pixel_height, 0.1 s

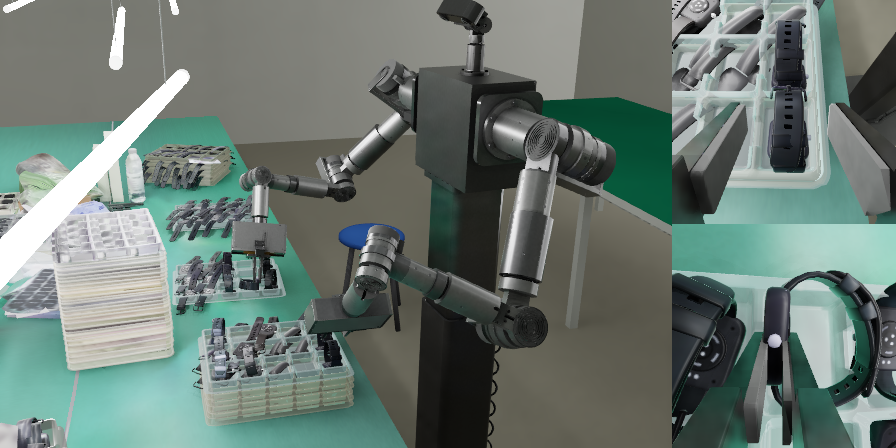R -220 865 1923, -2 84 -54, -98 -13 -17, 6. L -2 735 1371, -21 70 68, 97 4 26, 39. Camera 903, 0 34 94, 100 0 0

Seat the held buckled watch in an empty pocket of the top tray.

R257276047500500500494 L335332167500500500499
